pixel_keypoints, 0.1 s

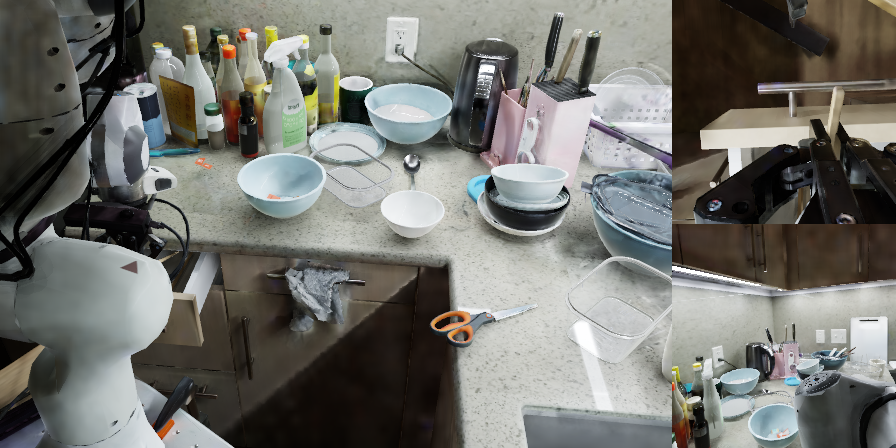R -371 101 1127, -3 91 42, -99 -8 10, 5. Camera 766, 0 -80 -60

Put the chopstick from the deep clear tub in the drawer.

R301487544314570548305569548
